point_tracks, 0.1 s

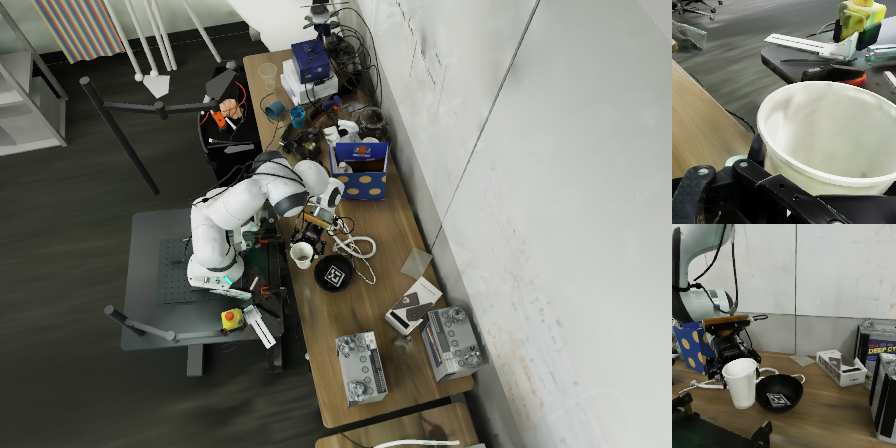R -143 138 1960, -42 90 -7, -89 -40 20, 84. Camera 1980, 0 -46 -89
0: (313.3, 231.4, 1.968)
1: (312.0, 263.6, 1.949)
2: (289.5, 252.8, 1.970)

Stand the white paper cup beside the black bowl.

0: (307.0, 230.8, 1.994)
1: (312.3, 262.2, 1.980)
2: (287.8, 256.2, 1.989)
